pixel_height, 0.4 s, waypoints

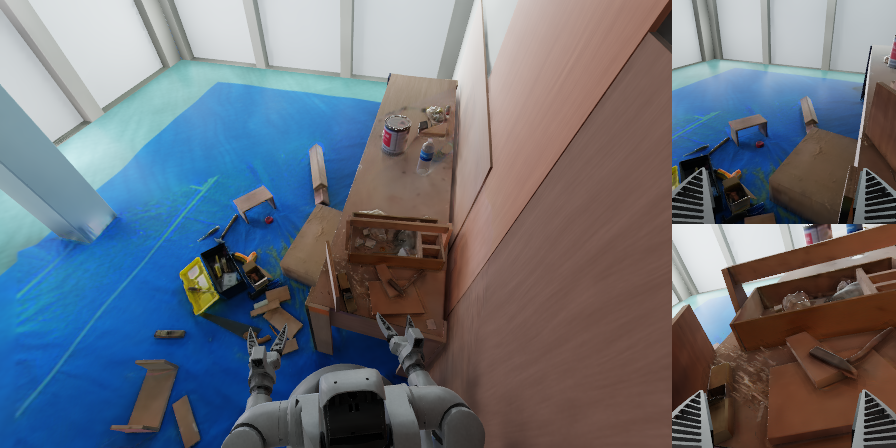R 208 1154 462, -14 40 90, 96 27 3, 119. L -272 1105 400, -10 36 93, 99 -1 11, 119. Camera 1313, -1 77 63, 100 2 0

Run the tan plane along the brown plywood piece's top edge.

R359314074495472476500
